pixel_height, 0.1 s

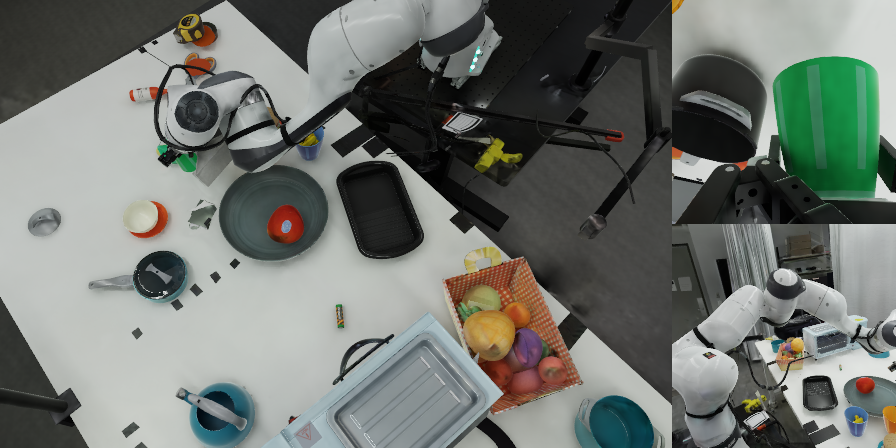R -353 969 702, -36 84 41, -59 14 -80, 66. Camera 1081, 0 89 46, 100 0 0

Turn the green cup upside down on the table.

R167147096495504477499
